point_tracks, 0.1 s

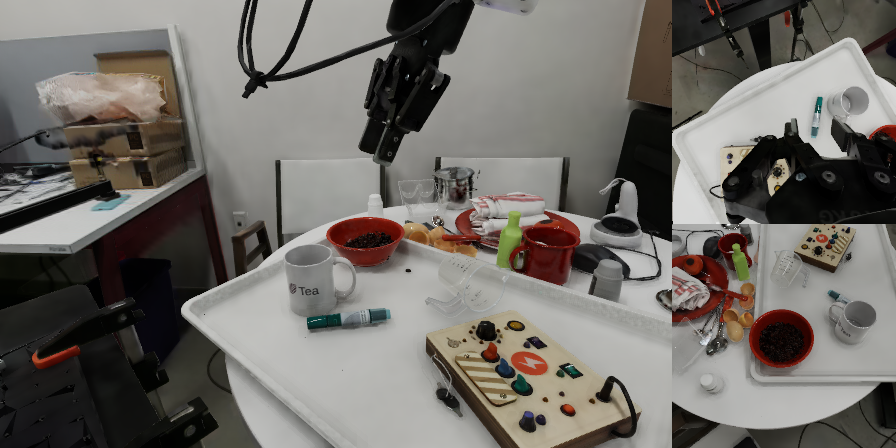R 45 -83 432, -35 88 33, -26 -43 86, 41. Camera 396, -7 -92 -39
0: (422.1, 38.0, 0.393)
1: (386.6, 157.4, 0.406)
2: (367.2, 142.8, 0.459)

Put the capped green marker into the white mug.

0: (433.9, 68.3, 0.427)
1: (398.1, 176.7, 0.440)
2: (381.4, 161.8, 0.493)
